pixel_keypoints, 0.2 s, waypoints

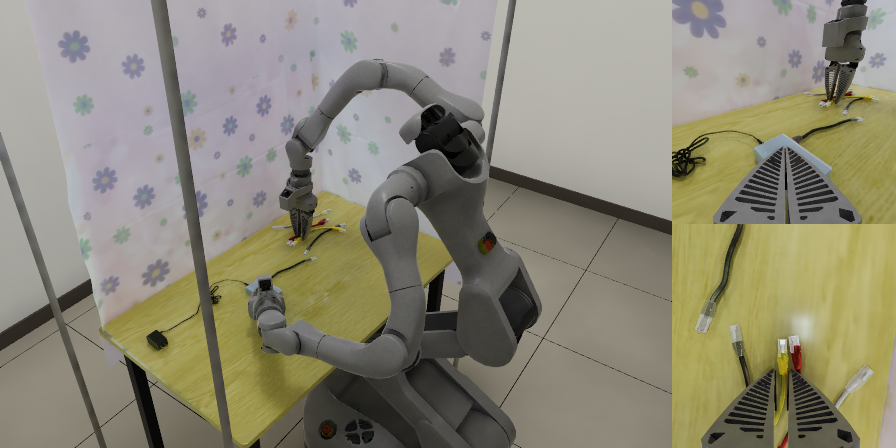R -119 39 2112, -2 84 54, -84 -31 45, 15. L -221 193 1848, -20 -22 95, 98 -12 18, 0. Camera 1241, 0 -83 -56

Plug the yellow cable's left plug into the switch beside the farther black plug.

R465472500469519502462515499 L431620501431599501424601501
